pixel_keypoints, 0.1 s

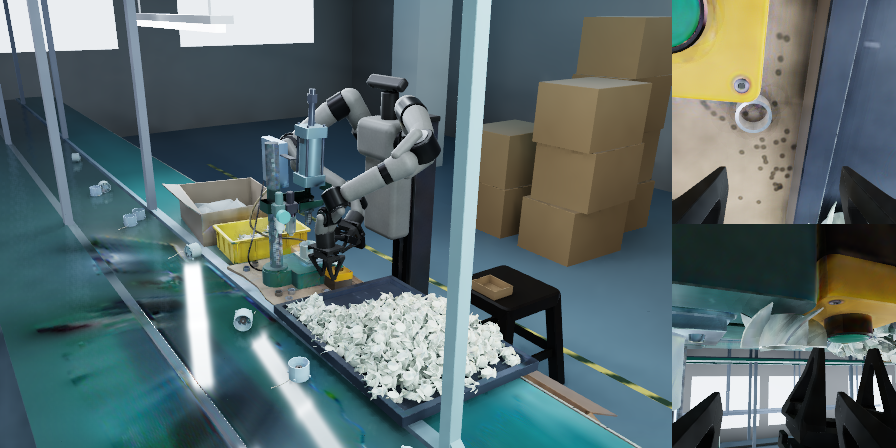R 0 74 1888, -50 76 -40, 79 22 -57, 55. L -24 152 1775, 7 96 26, 63 16 -76, 54. Camera 823, 0 -94 -34

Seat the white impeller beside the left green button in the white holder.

R519500504489535501510545498 L489518500501580498484571502
